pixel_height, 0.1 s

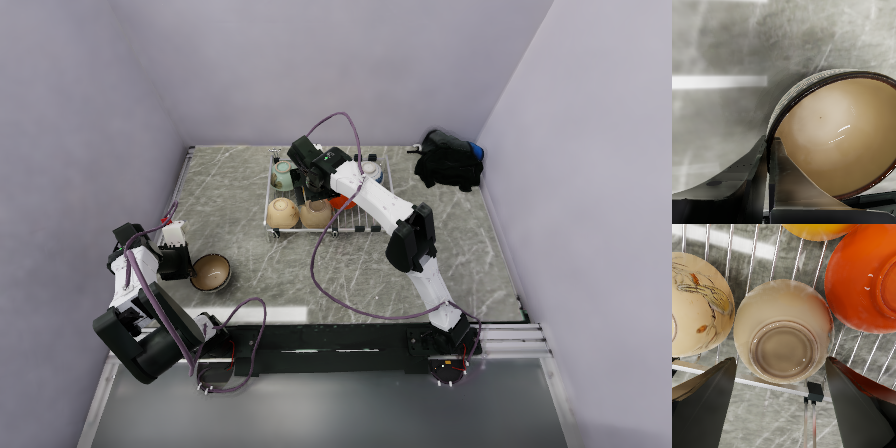R -47 713 515, -15 87 48, 96 1 28, 75. L -401 797 307, 13 90 42, 99 -16 4, 6. Camera 855, 2 86 51, 100 -2 0

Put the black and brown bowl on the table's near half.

R316198140500500500501 L194274044498500501494
